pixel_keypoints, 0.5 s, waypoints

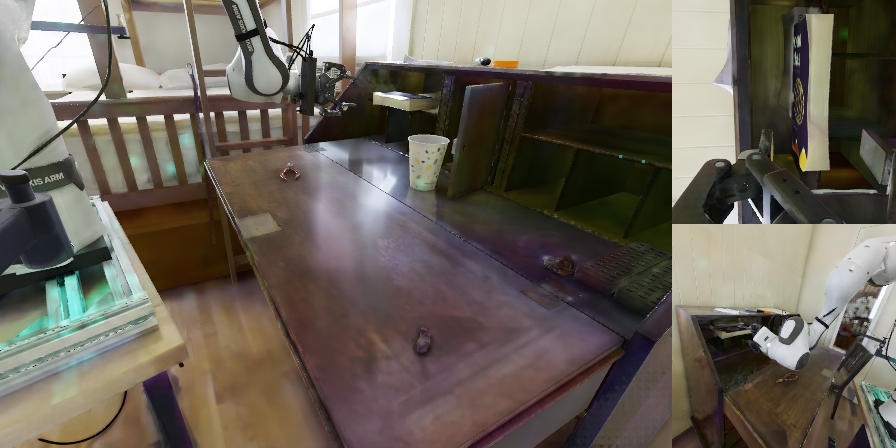R 53 -380 941, 94 -7 34, -9 90 43, 68. Camera 282, 1 -88 -47

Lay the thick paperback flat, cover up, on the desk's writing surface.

R519313560556285550554336556
